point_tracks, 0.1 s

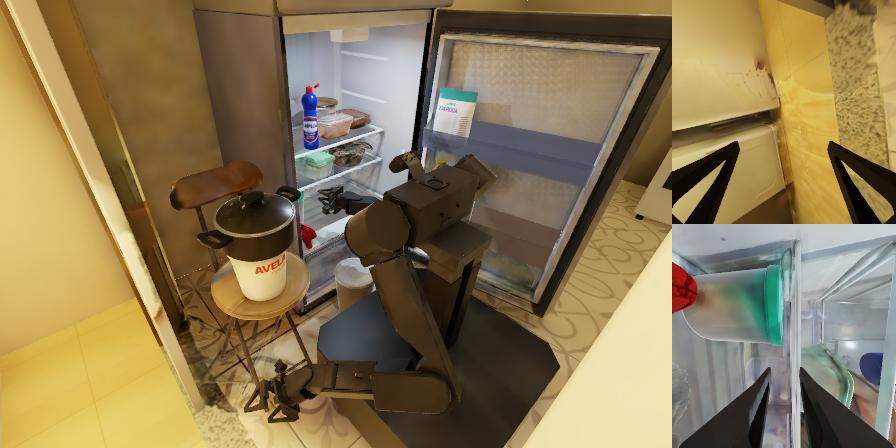R -63 -120 1402, -85 -27 45, -2 -84 -54, 32. L -201 503 904, -82 57 6, 48 62 62, 99. Camera 1224, 0 -83 -56
0: (345.8, 202.1, 1.347)
1: (321.0, 200.5, 1.416)
2: (320.5, 189.3, 1.388)
10: (297.0, 389.3, 0.896)
11: (273.4, 419.5, 0.941)
12: (245.8, 406.9, 0.867)

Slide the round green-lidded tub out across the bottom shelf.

0: (344.7, 204.2, 1.364)
1: (319.1, 204.3, 1.426)
2: (318.2, 193.1, 1.398)
10: (297.0, 389.3, 0.896)
11: (273.5, 419.5, 0.941)
12: (245.7, 406.9, 0.867)
